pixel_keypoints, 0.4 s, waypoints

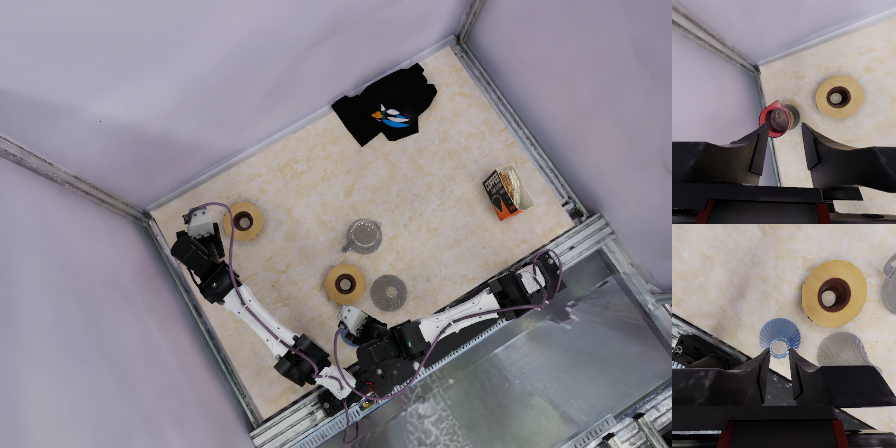R 64 293 1321, -58 -10 81, 46 -86 22, 31. L -362 49 1259, -41 -50 76, 91 -26 32, 50. Camera 1441, 0 -20 -98

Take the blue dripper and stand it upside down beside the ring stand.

R553675504523658508526648502 L372569508375527510350538510
